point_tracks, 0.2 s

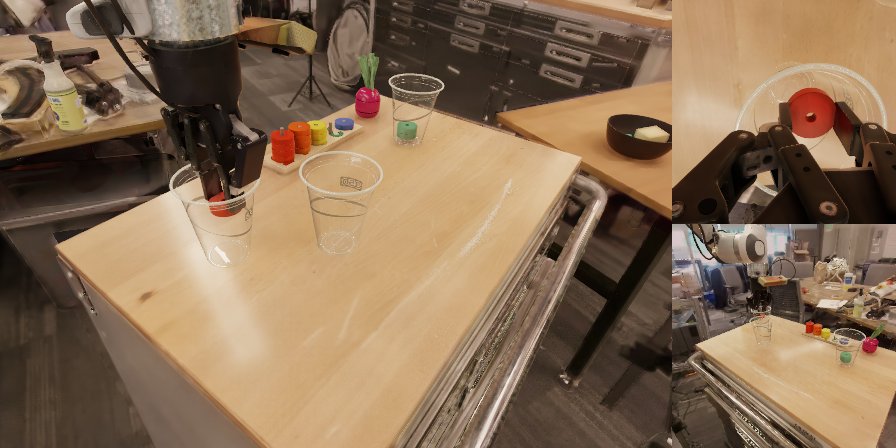R -124 -31 458, 0 80 61, 79 38 -49, 36. Camera 348, 4 -79 -62
0: (203.3, 87.8, 0.385)
1: (207.8, 187.5, 0.471)
2: (241.0, 204.9, 0.444)

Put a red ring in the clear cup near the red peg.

0: (201.7, 94.0, 0.389)
1: (214.1, 196.0, 0.467)
2: (225.7, 202.8, 0.458)
